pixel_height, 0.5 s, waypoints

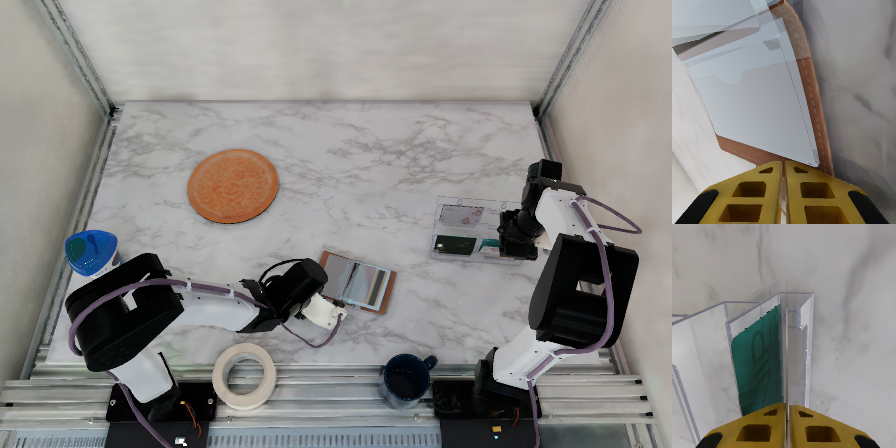R 371 887 463, 0 99 13, -11 13 -99, 1. L -35 932 403, 32 74 59, -48 66 -58, 0. Camera 944, 1 86 51, 100 -1 0

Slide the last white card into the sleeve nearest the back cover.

R505249057499500501499 L314289000496500503500
